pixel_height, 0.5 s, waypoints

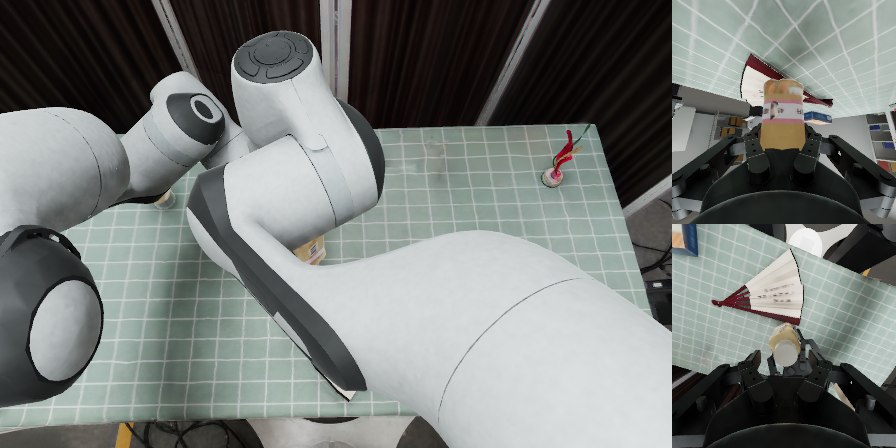R -54 638 290, 0 100 0, -93 0 -36, 74. L -56 752 291, 63 49 -60, 69 1 73, 58. Camera 890, 0 92 39, 100 0 0

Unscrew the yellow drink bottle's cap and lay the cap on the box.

R301215242499500500459 L304240137501500500461
